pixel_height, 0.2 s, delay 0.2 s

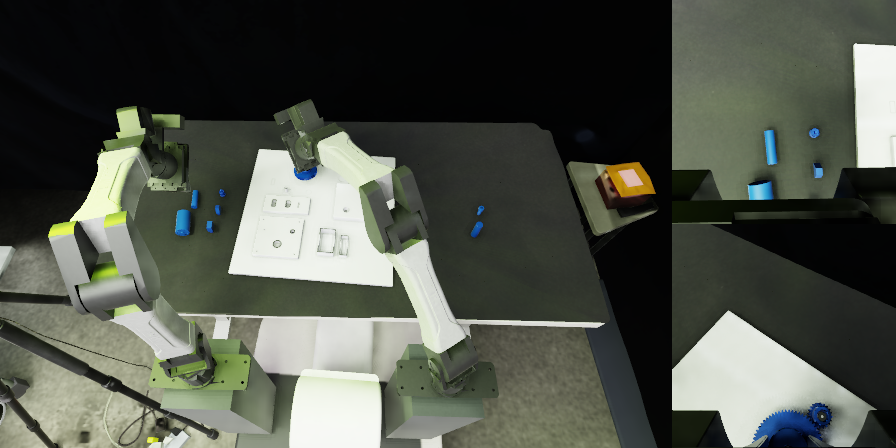R -92 839 695, -33 75 58, 87 0 50, 29. L -361 751 555, 1 83 55, 100 0 -2, 28. Camera 878, -1 85 52, 100 1 0

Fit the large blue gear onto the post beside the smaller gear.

R305166037500500500471 L181189128500500500499
